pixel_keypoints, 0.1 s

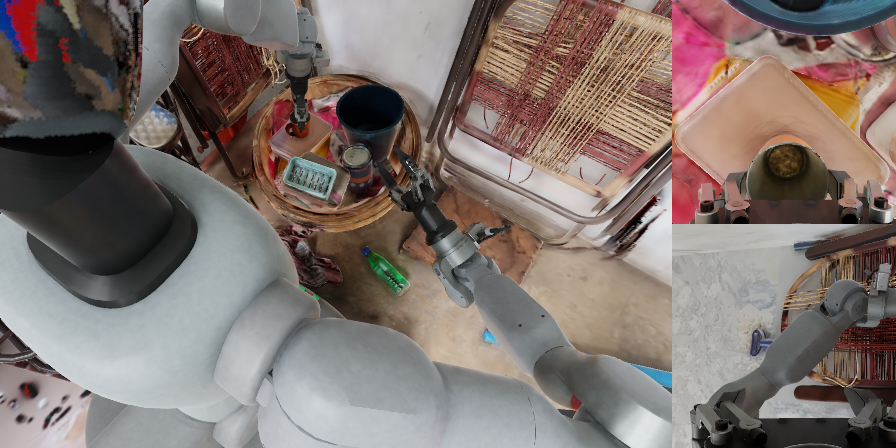R 101 -131 773, -58 -81 2, -25 20 95, 86. L -110 -308 1187, -7 51 86, 18 85 -49, 63. Camera 1122, 0 -50 -86

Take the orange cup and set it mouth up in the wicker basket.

R586474500562384496540416504 L464301500467368495462330505
